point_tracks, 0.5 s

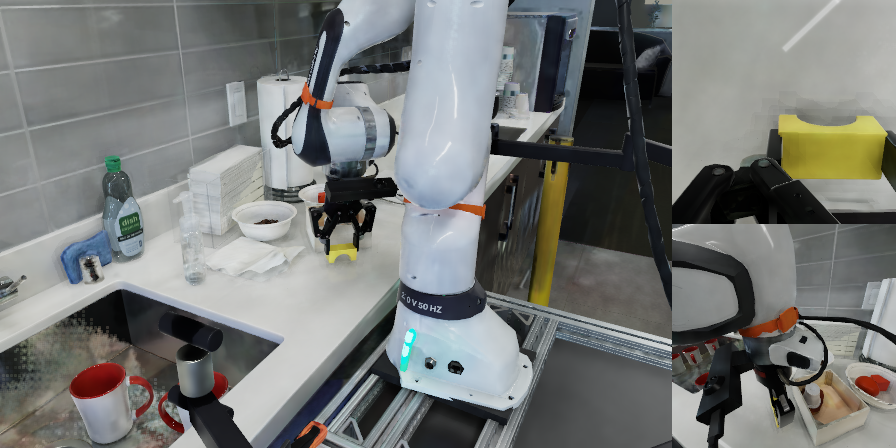R 12 52 1129, -2 92 39, -96 10 -28, 60. Camera 526, 0 -92 -39
0: (343.1, 195.4, 1.081)
1: (359.5, 246.6, 1.140)
2: (323.5, 250.7, 1.118)

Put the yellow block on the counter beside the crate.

0: (344.6, 197.0, 1.086)
1: (353.1, 248.7, 1.139)
2: (335.4, 251.1, 1.129)
